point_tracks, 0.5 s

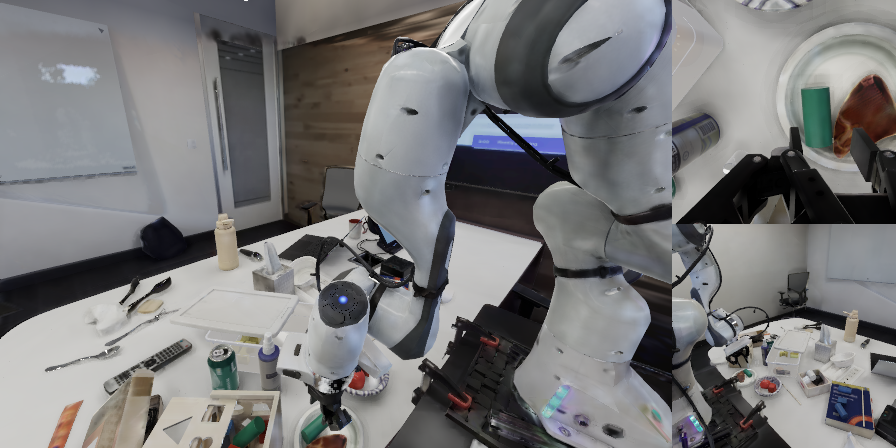R -32 385 565, -12 81 58, 58 53 -62, 42. Camera 654, 3 -94 -34
0: (326.3, 381.3, 0.495)
1: (313.0, 394.8, 0.584)
2: (329.0, 423.1, 0.545)

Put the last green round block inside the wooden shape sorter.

0: (324.4, 380.2, 0.520)
1: (316.8, 401.1, 0.599)
2: (333.4, 421.7, 0.565)
